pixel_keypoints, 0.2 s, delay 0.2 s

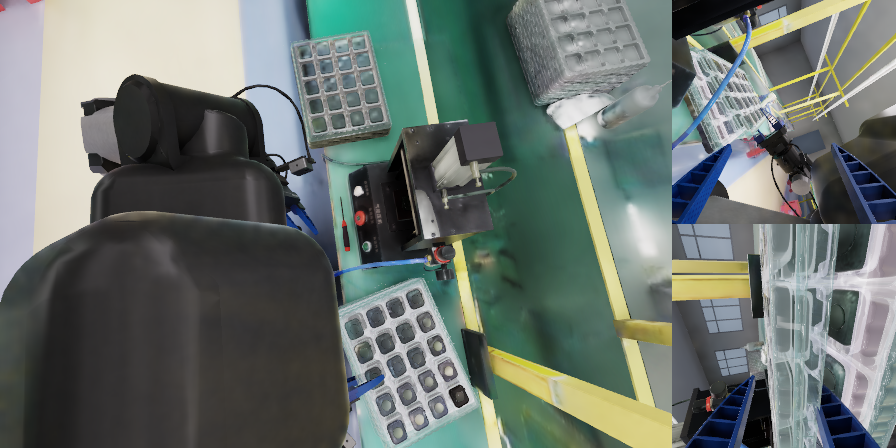R 89 355 761, 90 -30 33, -25 28 93, 51. L -72 13 725, 62 75 -25, -31 -7 -95, 102. Camera 923, 0 -19 -98

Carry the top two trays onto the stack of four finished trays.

R484764508534732516526726506 L438451500455507495479511504
